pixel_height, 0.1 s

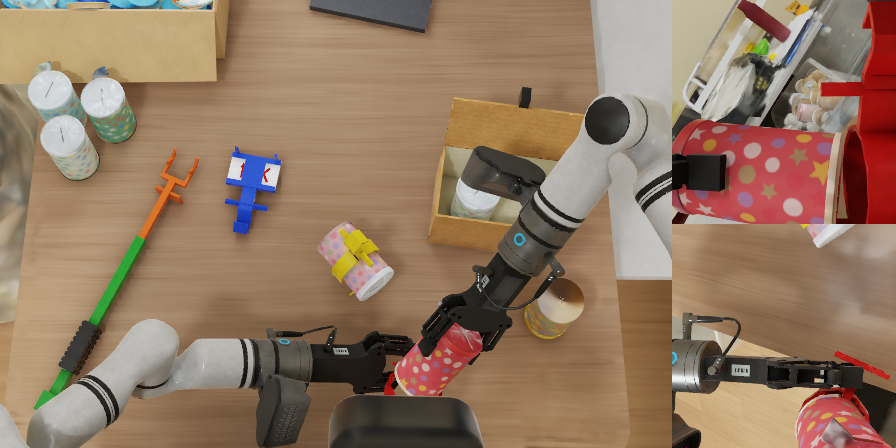R 132 1102 243, -47 69 -54, 84 55 -3, 57. L 91 1199 242, 93 35 6, -27 80 -54, 41. Camera 1324, 0 94 34, 100 0 0

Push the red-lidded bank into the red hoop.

R448353214500498496483 L409364125500500500459
